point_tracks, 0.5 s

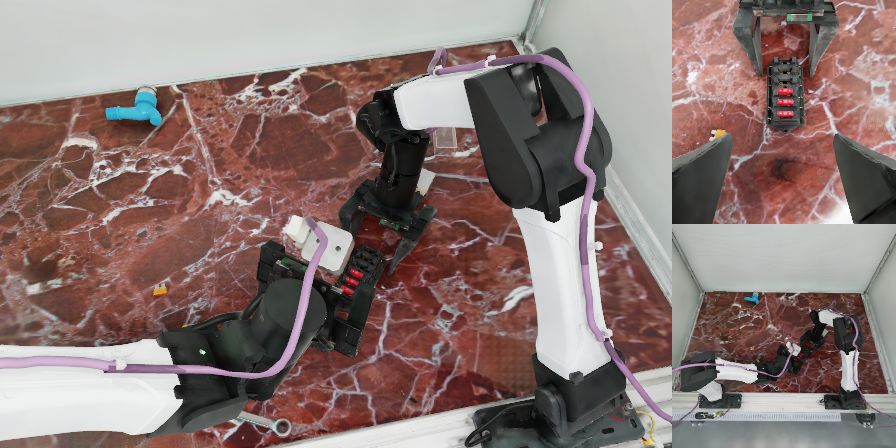R 55 47 832, -16 79 59, -88 -38 27, 70. L -8 84 682, 42 -46 78, 89 38 -26, 82. Camera 724, 0 -56 -83
0: (389.1, 189.9, 0.761)
1: (398.6, 266.5, 0.820)
2: (345.7, 243.2, 0.844)
10: (281.9, 352.9, 0.589)
11: (366.5, 308.2, 0.669)
12: (294.8, 274.5, 0.695)

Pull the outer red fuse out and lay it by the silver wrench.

0: (387.9, 193.5, 0.762)
1: (381.3, 261.7, 0.829)
2: (362.7, 253.9, 0.838)
10: (281.7, 352.7, 0.589)
11: (366.1, 308.0, 0.669)
12: (294.8, 274.5, 0.695)
